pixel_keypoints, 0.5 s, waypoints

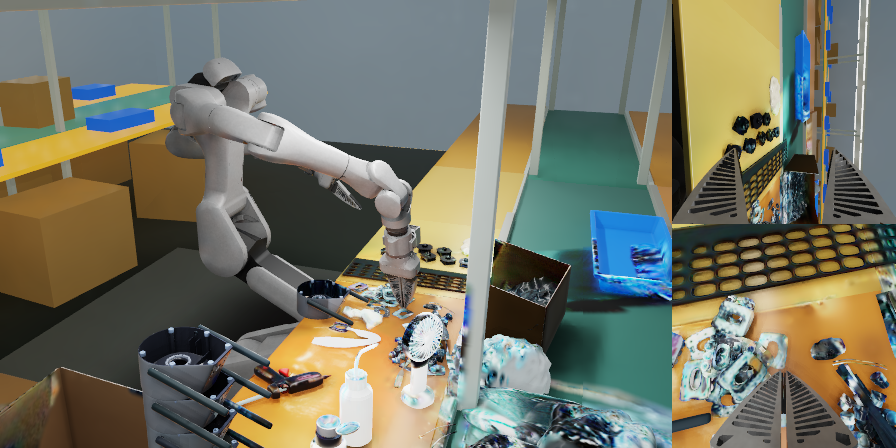R 187 214 1742, 13 83 54, 86 17 -48, 2. L 100 -110 2110, 87 46 -16, 35 -82 -45, 119. Camera 813, 0 -94 -34

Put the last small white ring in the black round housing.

R566562500567613499572615501
